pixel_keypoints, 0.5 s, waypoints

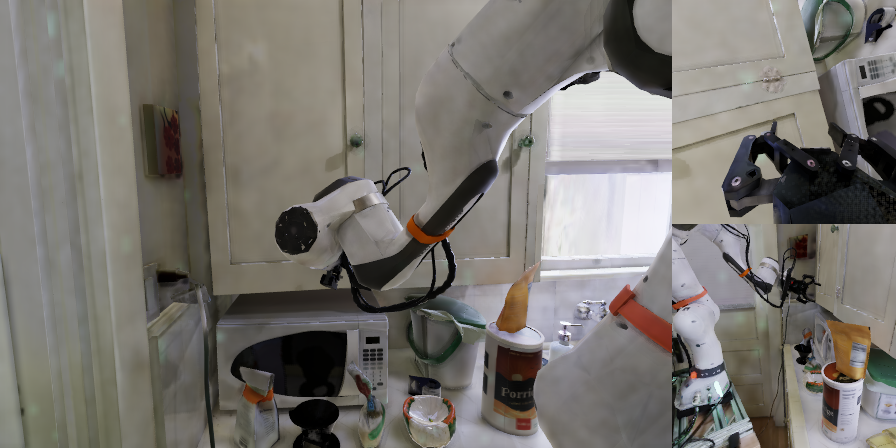R 18 81 783, 22 20 95, -24 96 -15, 88. Camera 598, -1 -99 -10

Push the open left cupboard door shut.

R500540483518514485506585484
